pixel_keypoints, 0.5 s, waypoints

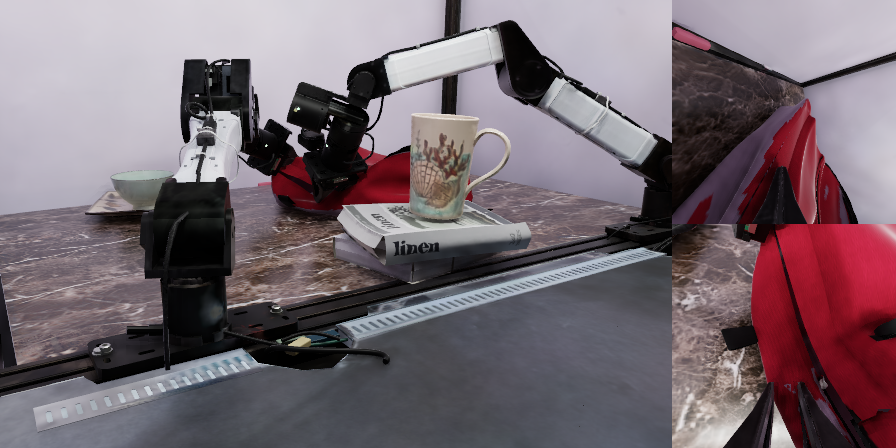R -22 -55 1105, -25 62 74, 84 -23 48, 25. L -88 -143 1275, 56 15 81, 48 -86 -18, 0. Camera 269, -1 -97 -25

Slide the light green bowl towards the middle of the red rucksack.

R505392510479466508502457510 L423384500462400499458413499
